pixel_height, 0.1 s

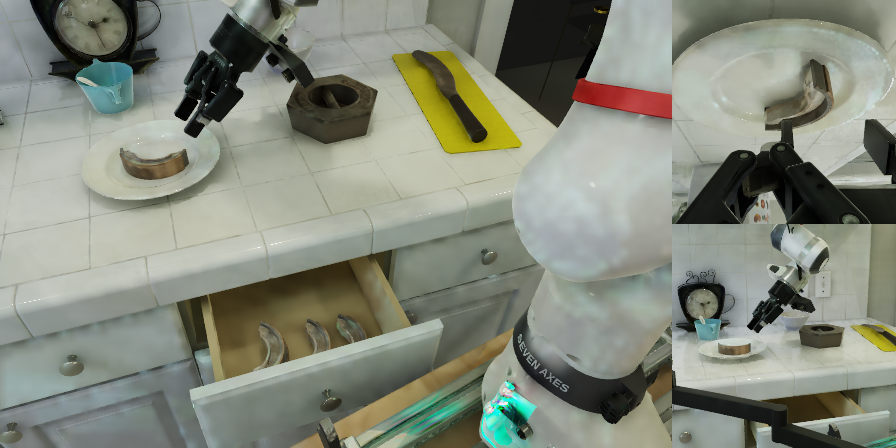R -219 417 666, -60 72 -34, 45 -4 -89, 55. Camera 714, 1 69 73, 100 -1 0

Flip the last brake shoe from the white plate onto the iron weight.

R185117300504499503501
